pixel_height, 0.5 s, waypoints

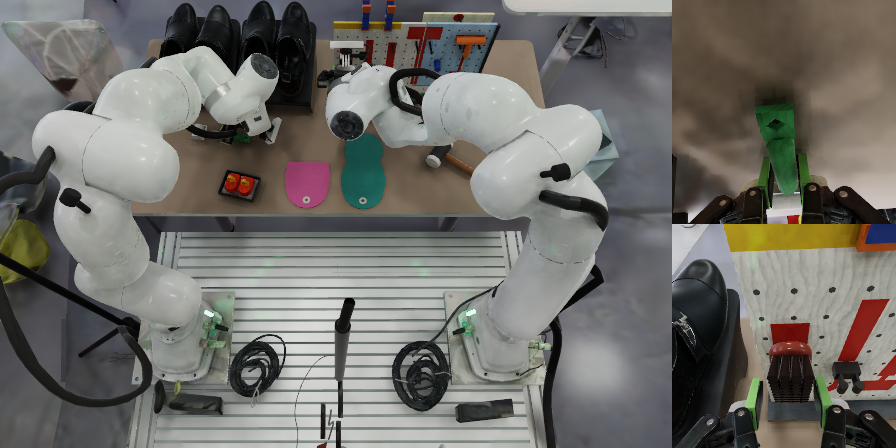R 25 1019 865, 0 52 86, 100 0 0, 44. L -313 1158 757, -46 89 5, -12 0 -99, 20. Camera 1175, 0 92 39, 100 0 0

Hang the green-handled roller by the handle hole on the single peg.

R355079175493504505501 L224127058500501500480
